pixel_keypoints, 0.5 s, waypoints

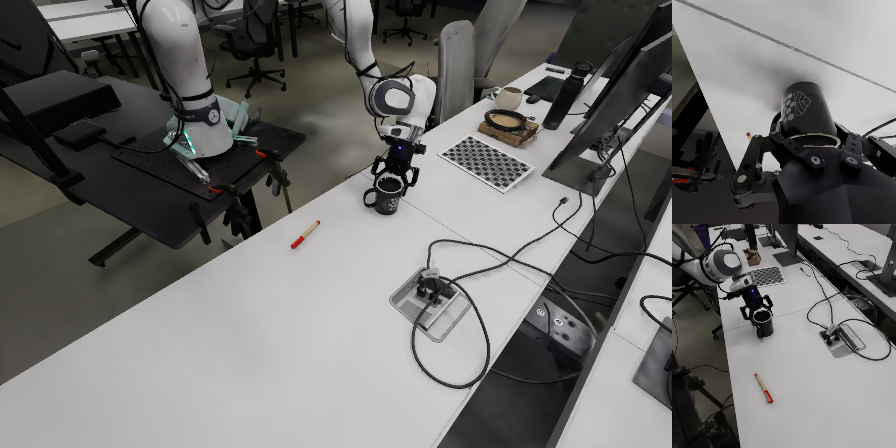R 166 -98 933, -25 92 30, 88 35 -31, 83. Camera 681, 0 -68 -73

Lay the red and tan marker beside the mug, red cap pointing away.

R566379475538428479571444475
